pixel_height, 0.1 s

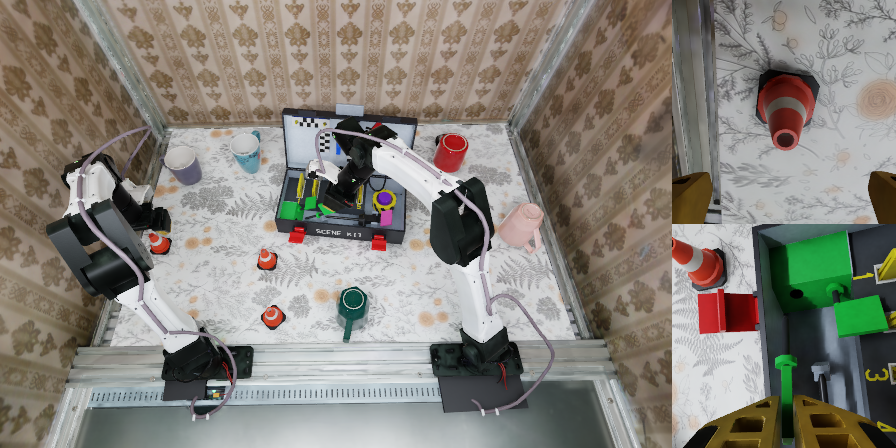R -27 779 515, -53 84 -10, 19 24 95, 4. L -478 807 449, 0 100 0, 99 0 15, 77. Camera 901, -1 86 51, 100 1 0

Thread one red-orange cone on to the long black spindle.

R327201125497508513496 L146233094500500500501
